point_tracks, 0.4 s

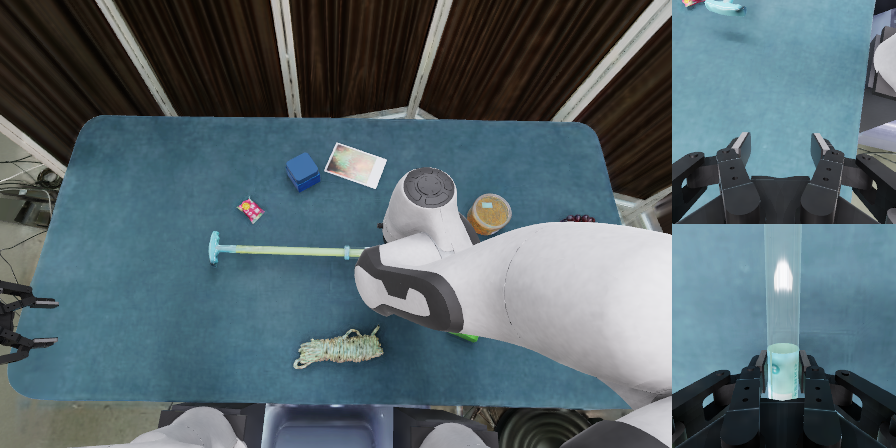R 126 63 830, 0 35 94, -3 94 -35, 25. L -511 175 678, 48 21 85, 22 91 -35, 55. Camera 864, 1 -36 -93
0: (403.3, 235.5, 0.718)
1: (393.9, 243.3, 0.838)
2: (394.3, 263.2, 0.823)
10: (-42.6, 323.4, 0.576)
11: (46.0, 344.3, 0.665)
12: (47.8, 302.0, 0.691)

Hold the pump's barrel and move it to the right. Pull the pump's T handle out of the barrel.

0: (407.3, 231.4, 0.764)
1: (397.6, 245.4, 0.879)
2: (397.8, 253.8, 0.872)
10: (-42.6, 323.3, 0.576)
11: (46.0, 344.4, 0.665)
12: (47.8, 301.9, 0.691)
